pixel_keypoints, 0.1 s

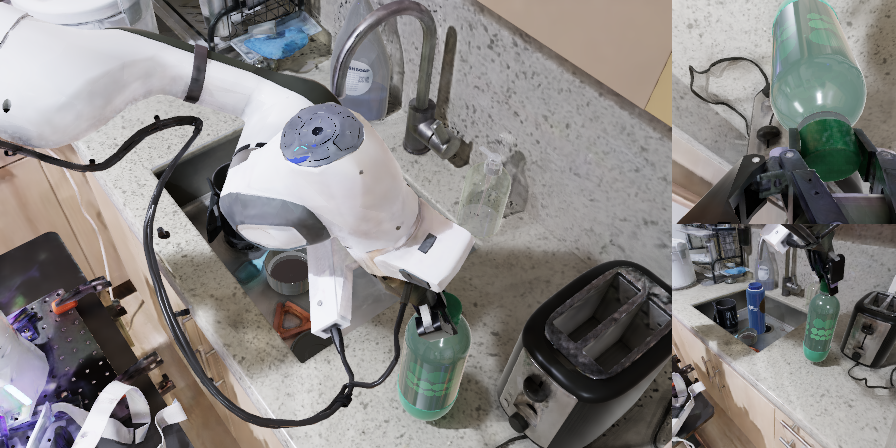R 130 108 820, 42 54 73, -7 -78 62, 42. Camera 969, 0 -63 -78

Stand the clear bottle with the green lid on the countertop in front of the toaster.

R575579507609662521606639490
